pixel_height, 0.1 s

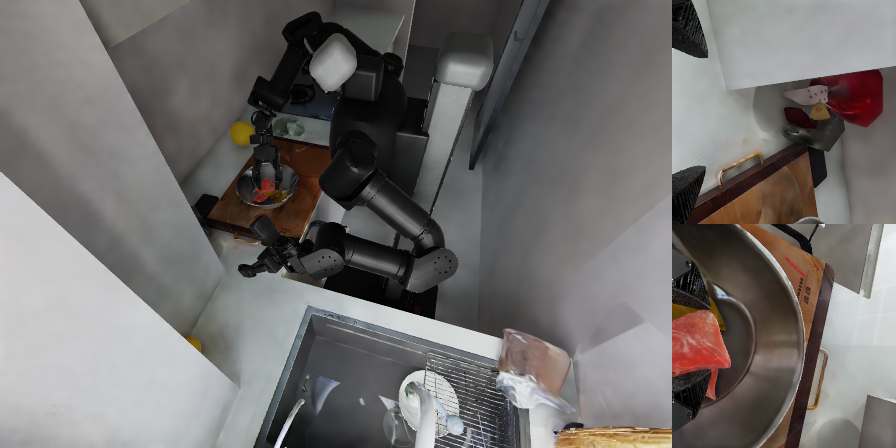R -263 880 876, -1 85 -53, -100 0 2, 55. L -266 828 536, -70 58 41, 52 2 85, 92. Camera 1182, 0 78 62, 100 0 0

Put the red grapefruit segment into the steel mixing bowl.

R269190293500500500499
